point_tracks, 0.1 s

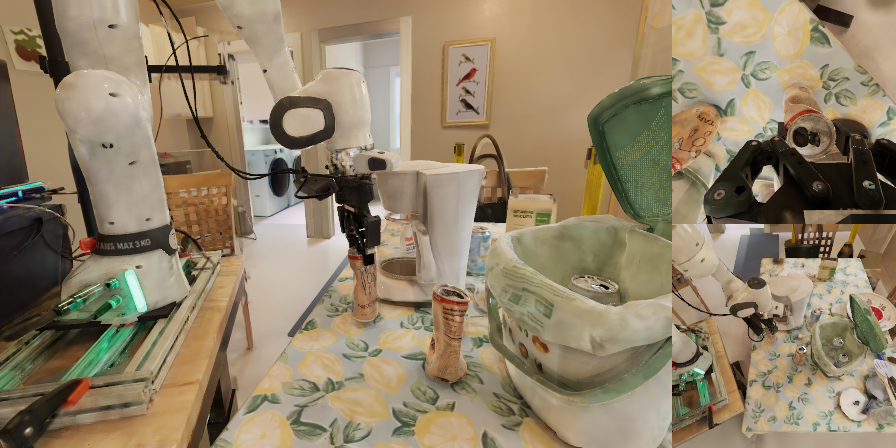R 51 64 675, 13 95 28, -39 -22 90, 59. Camera 384, -5 -97 -25
0: (354.6, 197.9, 0.640)
1: (370.5, 262.2, 0.639)
2: (352.8, 250.4, 0.710)

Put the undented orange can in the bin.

0: (365.2, 169.1, 0.607)
1: (380.5, 237.3, 0.605)
2: (362.5, 227.2, 0.676)
